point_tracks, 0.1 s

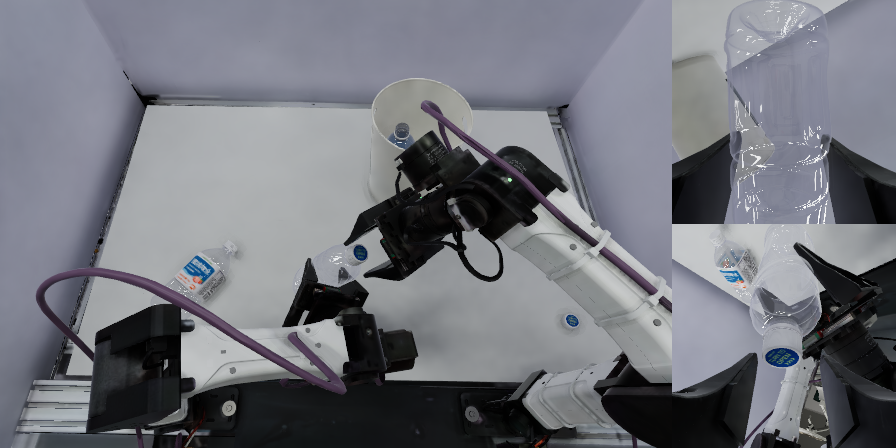R 42 46 582, -45 33 83, 52 85 -6, 51. L -19 86 678, -27 -42 87, -88 -26 -40, 61. Camera 799, 1 -47 -88
0: (413.1, 229.6, 0.482)
1: (351.5, 234.6, 0.584)
2: (376.2, 275.1, 0.580)
10: (344.9, 315.6, 0.574)
11: (303.8, 267.8, 0.661)
12: (345.1, 277.7, 0.694)

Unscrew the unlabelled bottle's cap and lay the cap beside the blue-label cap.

0: (409.2, 227.2, 0.487)
1: (348.7, 232.2, 0.588)
2: (372.6, 271.8, 0.585)
10: (344.9, 315.6, 0.574)
11: (314.3, 270.3, 0.669)
12: (335.2, 275.3, 0.686)
